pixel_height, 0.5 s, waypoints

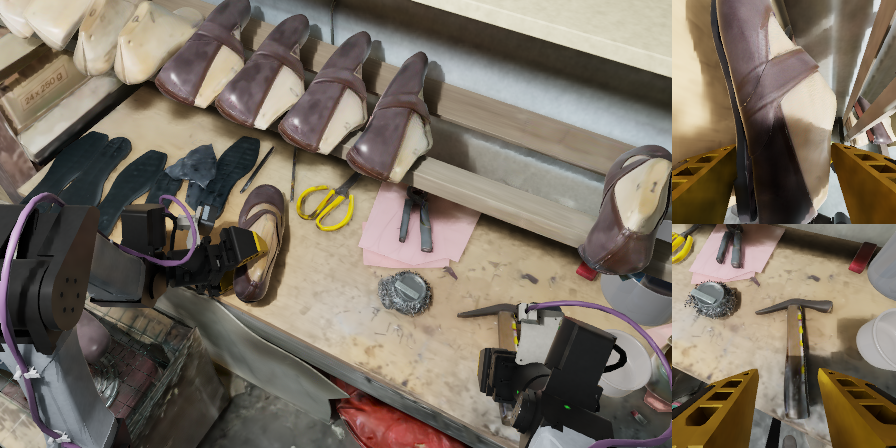R 254 725 305, 7 76 64, 99 1 -12, 55. L -134 755 496, 85 36 38, 42 -91 -6, 85. Camera 814, 0 80 60, 100 -1 0

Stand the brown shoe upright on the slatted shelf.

R479354091504498500501 L250258062498499501508
